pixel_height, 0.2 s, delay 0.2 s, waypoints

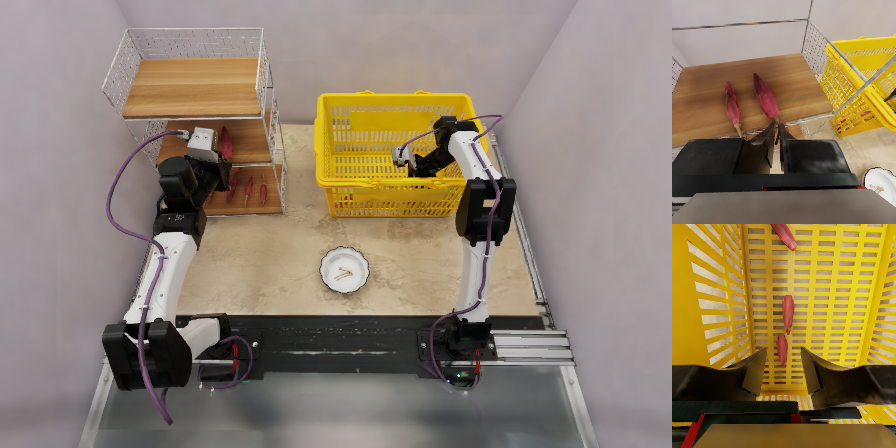R 239 881 619, -58 81 0, -4 -3 100, 58. L -265 688 549, 20 21 96, 98 -3 -19, 7. Camera 957, 1 88 48, 100 -1 0

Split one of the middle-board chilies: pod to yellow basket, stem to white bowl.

R408174141498513517501 L222161292500500500499
